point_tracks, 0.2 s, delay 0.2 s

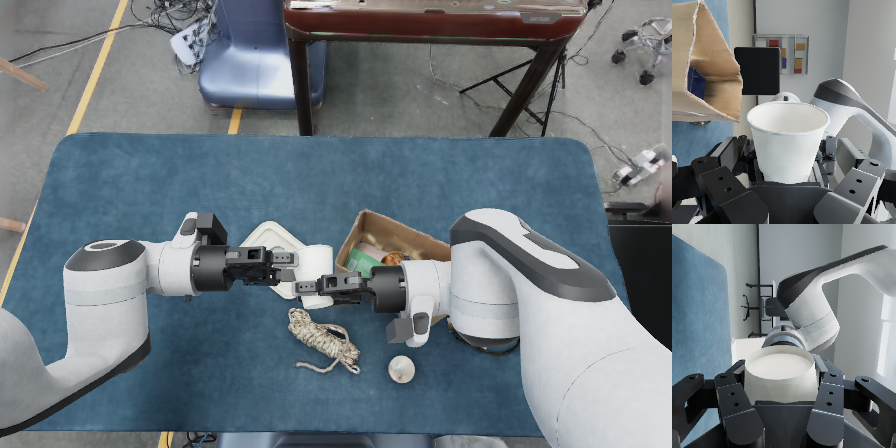R -51 107 602, -100 3 -3, 2 -39 -92, 45. L -63 71 618, 100 0 1, 1 -38 -92, 85. Camera 870, 1 -39 -92
0: (379.9, 289.7, 0.605)
1: (304.9, 297.0, 0.632)
2: (302.4, 287.6, 0.571)
10: (222.3, 268.2, 0.617)
11: (294.0, 258.5, 0.570)
12: (299.5, 276.4, 0.667)

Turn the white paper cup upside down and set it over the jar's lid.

0: (404.9, 293.9, 0.606)
1: (328.9, 301.2, 0.632)
2: (329.1, 290.4, 0.573)
10: (179.5, 270.3, 0.615)
11: (247.7, 260.6, 0.568)
12: (260.1, 278.4, 0.665)
